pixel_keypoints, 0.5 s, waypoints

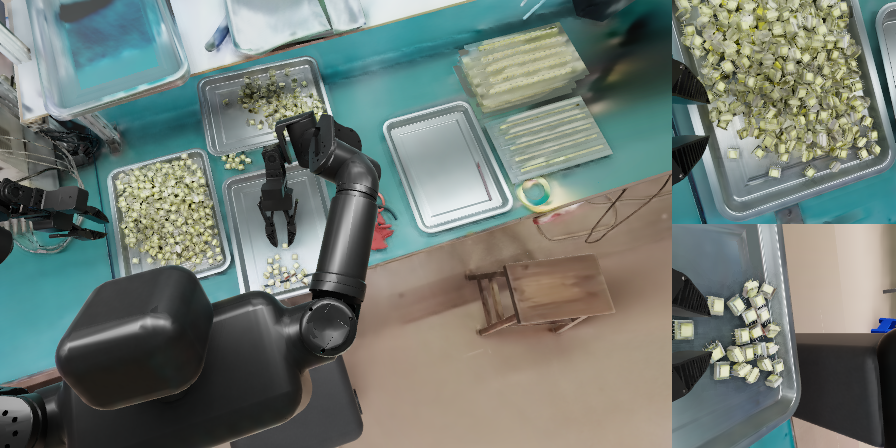R -143 47 1053, 6 93 35, -100 7 -2, 28. L -569 9 946, 26 27 93, 2 96 -29, 26. Camera 1062, 0 -29 -96

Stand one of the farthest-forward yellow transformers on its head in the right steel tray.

R444463515459525507438528507 L220483500265521499267490501
